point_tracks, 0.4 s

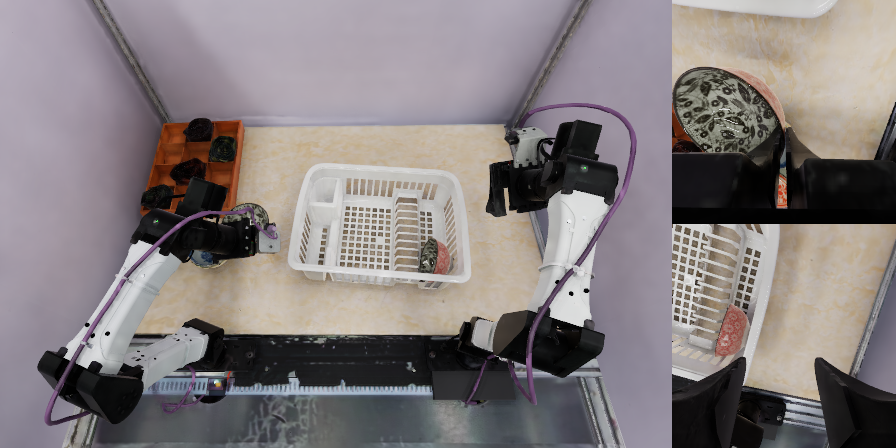R 356 -45 781, -12 -9 99, 98 -16 11, 66. L -208 52 827, 43 17 89, 4 98 -20, 4. Camera 947, -3 -48 -87
0: (542.1, 204.5, 0.662)
1: (484.9, 205.6, 0.776)
2: (522.7, 199.5, 0.785)
10: (202.8, 240.4, 0.721)
11: (243.1, 252.5, 0.825)
12: (243.2, 241.9, 0.829)

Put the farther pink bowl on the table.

0: (542.1, 204.4, 0.662)
1: (484.7, 205.5, 0.776)
2: (522.9, 199.4, 0.785)
10: (202.9, 251.7, 0.762)
11: (239.1, 265.8, 0.865)
12: (241.1, 257.5, 0.869)
